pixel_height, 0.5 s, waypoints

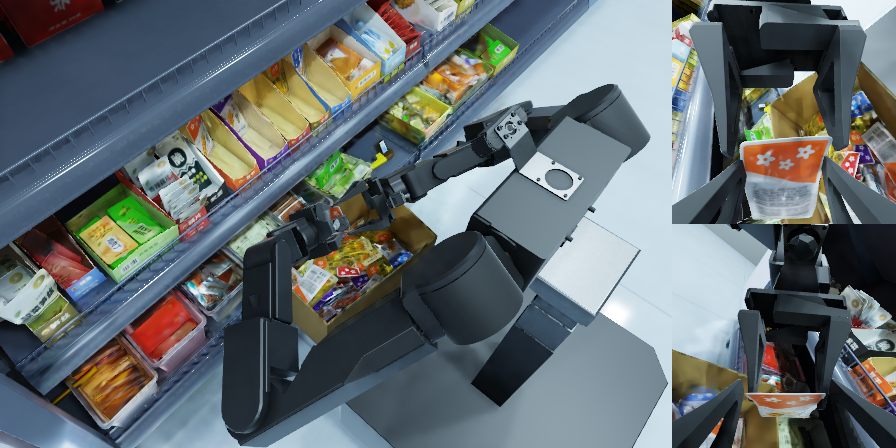R 21 907 631, -87 9 -49, -42 -64 64, 67. L -4 922 630, 57 46 68, 38 58 -72, 57. Camera 1455, 0 83 56, 100 0 0

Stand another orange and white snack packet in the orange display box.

R346217548500499501488 L334221534500499500497
